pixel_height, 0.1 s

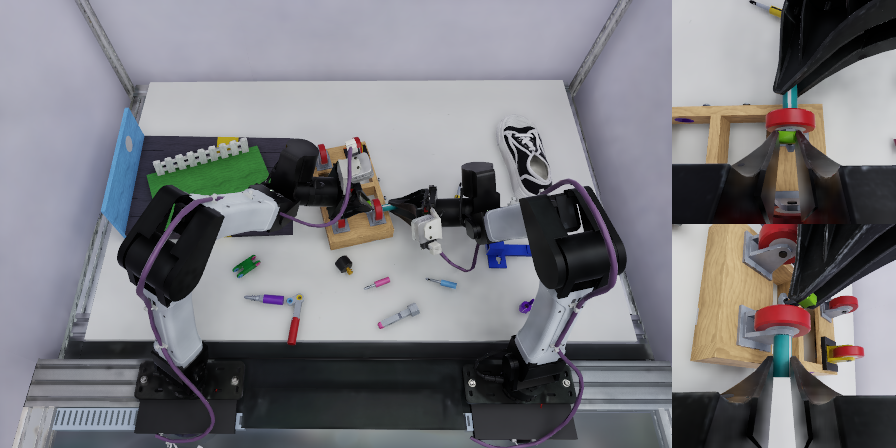R 107 883 525, -96 25 12, -14 -80 58, 14. L 46 856 521, 91 36 19, 21 0 -98, 13. Camera 955, -2 88 48, 100 2 0

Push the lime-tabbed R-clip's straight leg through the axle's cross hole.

R395208071504499501486 L366202099499498502487
